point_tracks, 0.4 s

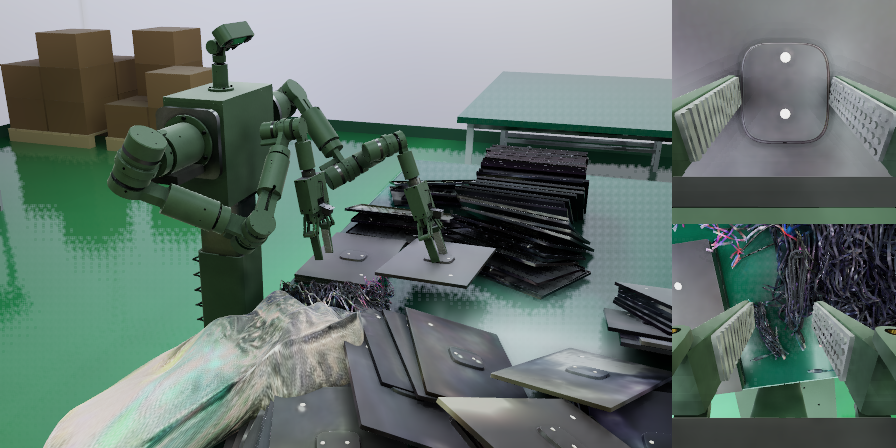R -34 76 1885, 18 95 24, -47 30 -83, 47. L 292 91 1947, 33 94 9, -40 22 -89, 71. Camera 871, 0 -94 -34
0: (315.6, 209.8, 1.856)
1: (329.6, 247.8, 1.913)
2: (317.6, 256.0, 1.857)
10: (425.6, 216.1, 1.936)
11: (434.9, 260.4, 1.906)
12: (443.4, 251.9, 1.987)

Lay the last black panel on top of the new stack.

0: (315.7, 209.8, 1.856)
1: (329.9, 247.7, 1.914)
2: (317.5, 256.1, 1.856)
10: (419.2, 205.5, 1.945)
11: (428.7, 248.8, 1.922)
12: (435.9, 242.2, 1.990)
